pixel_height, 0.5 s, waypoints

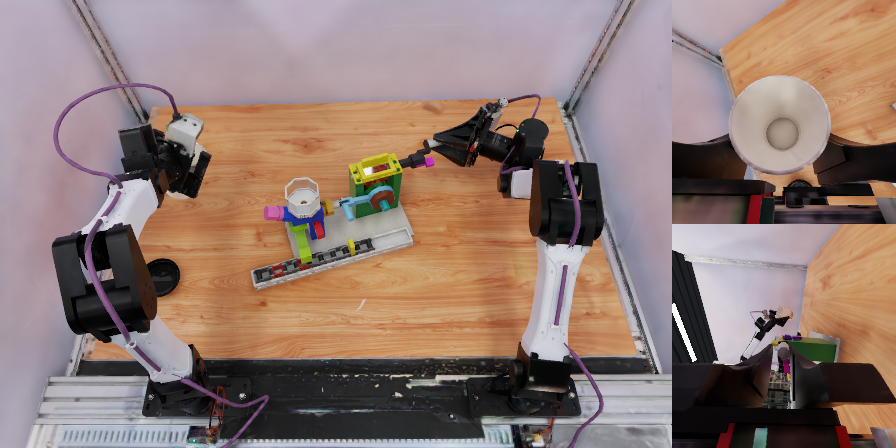R 193 806 689, -90 -4 44, -1 100 6, 25. L -368 817 631, 9 62 78, 90 29 -33, 75. Camera 955, -3 86 51, 100 4 0

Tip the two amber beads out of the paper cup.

R439140149500500500499 L160185113528455477494
